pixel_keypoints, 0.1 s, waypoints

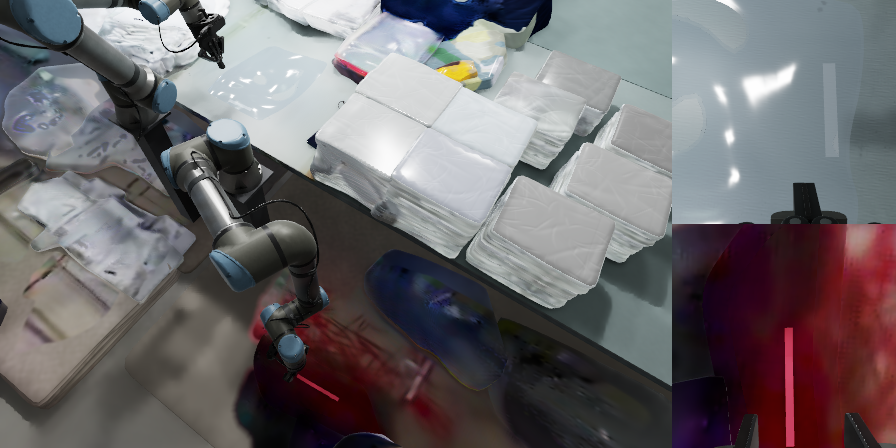R -143 527 1415, -3 49 87, 48 -76 44, 53. L -427 -591 1425, 27 61 75, -46 76 -45, 0. Camera 1834, 4 -49 -87

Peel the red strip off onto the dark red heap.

R460703498458723500466701497 L369216499385265499388261499
